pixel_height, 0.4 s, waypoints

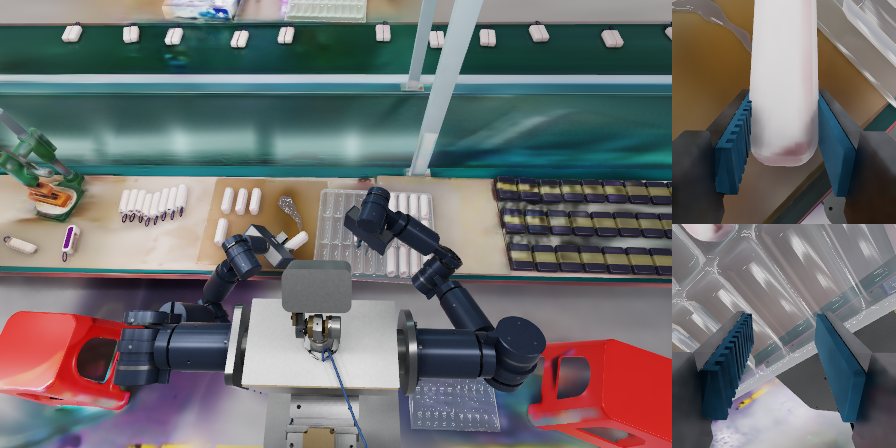R 69 1129 504, -9 99 -5, 75 3 -66, 32. L -190 1156 523, 34 87 35, 69 2 -72, 28. Camera 1243, -2 88 47, 100 2 0

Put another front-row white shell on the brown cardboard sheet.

R389249097508434494499 L255240078504451496484
